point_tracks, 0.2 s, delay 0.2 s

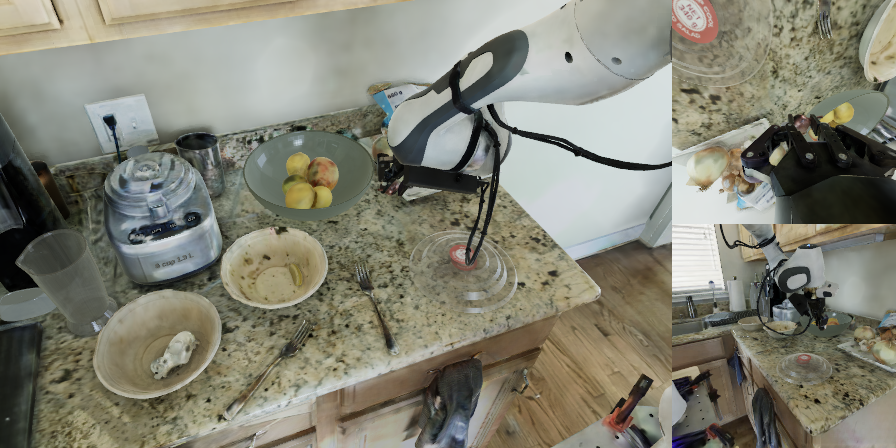R 118 -75 970, -31 47 83, -95 -11 -30, 35. Camera 741, 0 -72 -69
0: (419.3, 153.7, 0.871)
1: (404.8, 189.7, 0.978)
2: (380.6, 186.2, 0.962)

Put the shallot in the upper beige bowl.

0: (404.5, 172.2, 0.820)
1: (383.8, 207.2, 0.923)
2: (374.3, 205.9, 0.918)
